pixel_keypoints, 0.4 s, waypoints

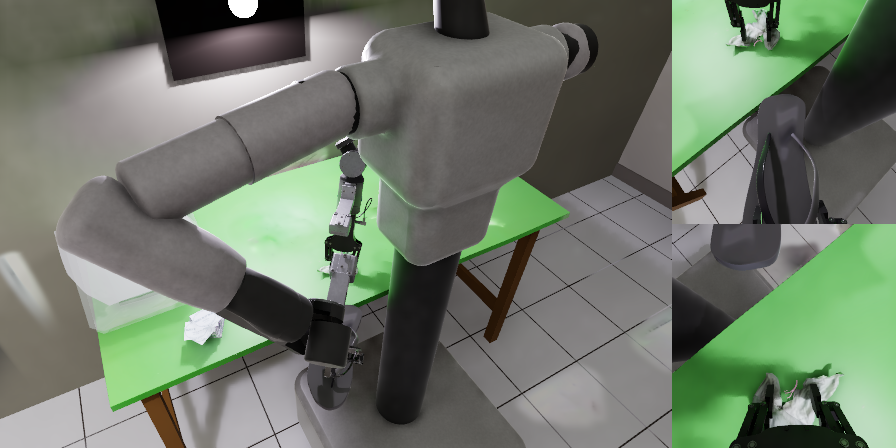R 12 103 1132, -11 95 28, -97 -16 16, 37. L 3 254 887, 8 40 91, 98 13 -14, 58. Camera 837, 1 -76 -65

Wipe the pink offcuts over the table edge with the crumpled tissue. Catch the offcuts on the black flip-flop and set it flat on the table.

R510508481518580480498578475 L507708529519722528501717522
